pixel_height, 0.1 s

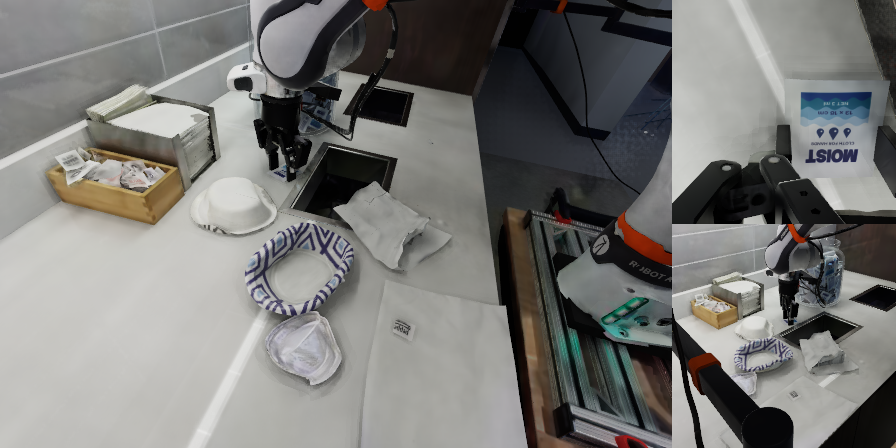R -76 386 581, 0 100 0, 76 0 -65, 50. Camera 396, 6 67 74, 100 -10 0

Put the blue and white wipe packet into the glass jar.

R283170012500500500494
